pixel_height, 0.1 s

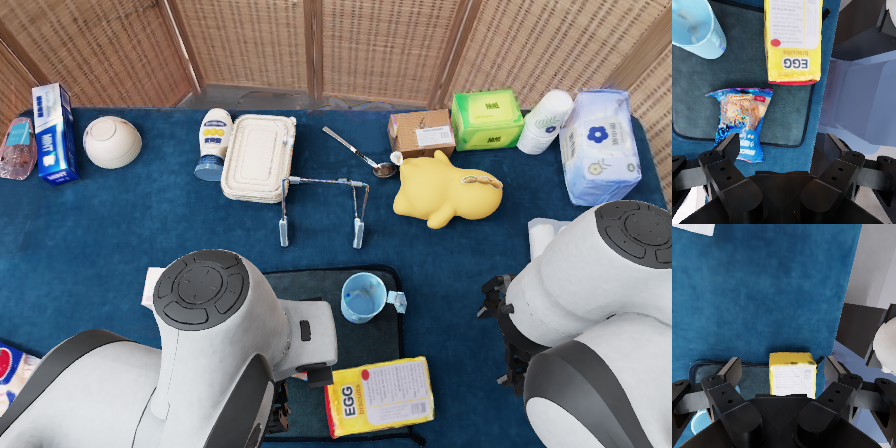R 232 644 78, -3 99 -14, 13 -14 -98, 85. L -68 642 37, 8 99 -13, 14 -14 -98, 85. Camera 841, 1 93 38, 100 -1 0

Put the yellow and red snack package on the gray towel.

done
